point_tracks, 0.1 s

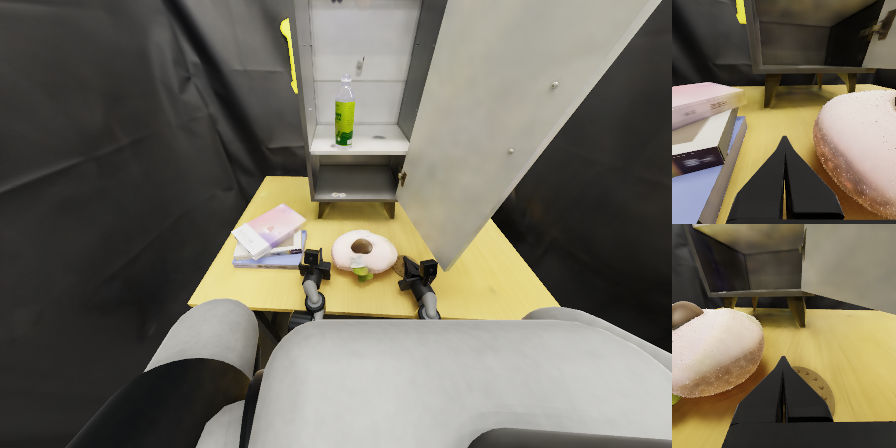R 237 122 642, -19 -69 70, 98 -13 14, 0. L -54 97 671, 17 -69 70, 98 12 -13, 0. Base. Camera 597, -1 -71 -70
0: (423.5, 292.9, 0.558)
1: (402.6, 260.1, 0.640)
2: (408.1, 259.1, 0.643)
10: (312.1, 281.5, 0.587)
11: (323.6, 251.5, 0.670)
12: (318.1, 250.7, 0.672)
base: (0.000, 0.000, 0.000)

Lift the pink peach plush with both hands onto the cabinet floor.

0: (423.0, 290.2, 0.563)
1: (402.7, 257.9, 0.646)
2: (408.2, 257.1, 0.649)
10: (312.0, 281.5, 0.587)
11: (323.6, 251.5, 0.670)
12: (318.2, 250.7, 0.672)
